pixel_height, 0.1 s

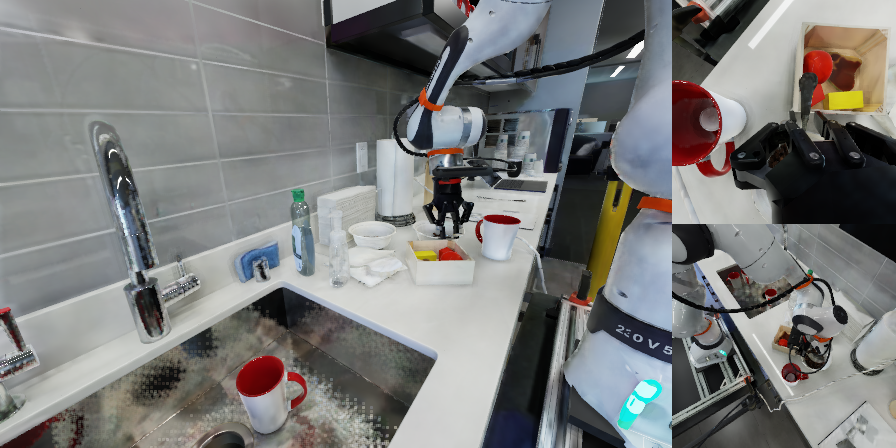R 303 283 698, 1 94 -34, -100 0 -1, 29. Camera 354, -2 32 95, 100 5 0

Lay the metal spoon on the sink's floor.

R449234072500500500497
